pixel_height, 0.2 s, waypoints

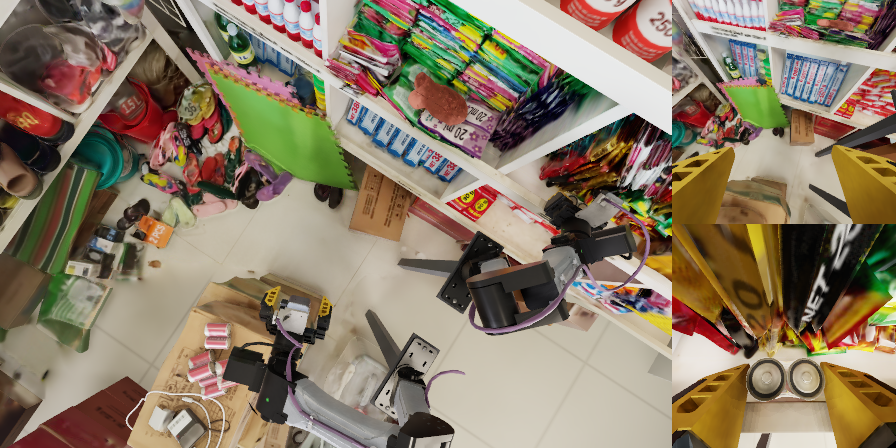R 589 876 123, 43 59 68, 84 1 -54, 67. L -79 790 -91, 18 54 82, 98 -2 -20, 92. Camera 962, 0 100 9, 100 0 0

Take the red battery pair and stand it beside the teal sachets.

R574203082502498500460 L301296172500500500501
